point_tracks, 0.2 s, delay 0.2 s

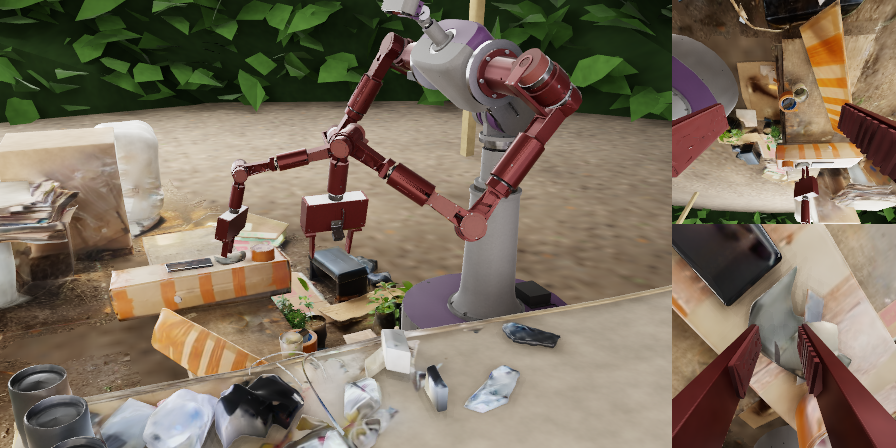R -390 99 2339, -22 89 40, 29 -33 90, 30. L -16 67 1698, -9 83 55, -94 11 -33, 91. Camera 1058, 0 -94 -34
0: (232.1, 221.6, 2.292)
1: (223.8, 254.2, 2.317)
2: (229.9, 249.1, 2.361)
10: (334.2, 210.8, 1.632)
11: (309.6, 252.5, 1.680)
12: (349.9, 247.1, 1.716)

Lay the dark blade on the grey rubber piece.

0: (237.7, 205.8, 2.272)
1: (229.5, 238.8, 2.298)
2: (235.4, 234.1, 2.341)
10: (334.1, 210.8, 1.632)
11: (309.5, 252.5, 1.680)
12: (349.9, 247.0, 1.717)
